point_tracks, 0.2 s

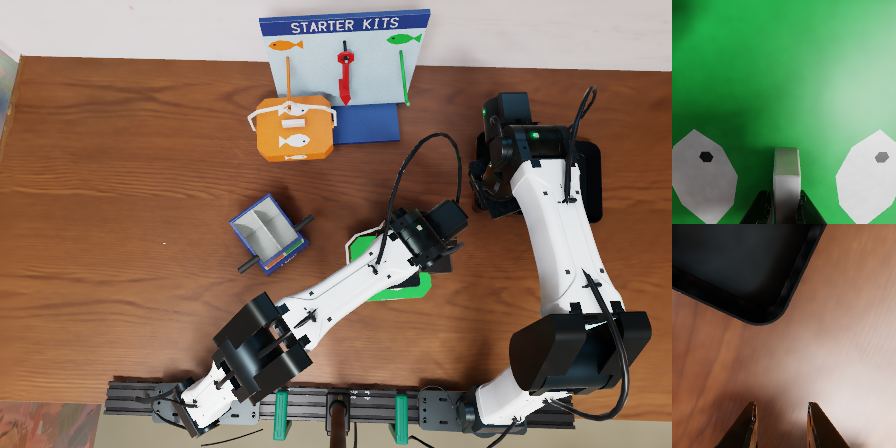R 281 -49 749, 19 19 96, 31 92 -24, 18. L 108 79 792, 1 23 97, 7 97 -23, 9. Camera 874, 0 -25 -97
0: (502.7, 177.7, 0.633)
1: (485.6, 188.0, 0.753)
2: (493.9, 206.6, 0.744)
10: (401.3, 255.6, 0.676)
11: (392.8, 272.3, 0.789)
12: (391.3, 257.6, 0.796)

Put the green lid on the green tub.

0: (502.8, 177.7, 0.633)
1: (485.7, 188.1, 0.753)
2: (494.0, 206.5, 0.744)
10: (401.3, 256.6, 0.683)
11: (392.1, 271.6, 0.797)
12: (391.0, 261.5, 0.802)
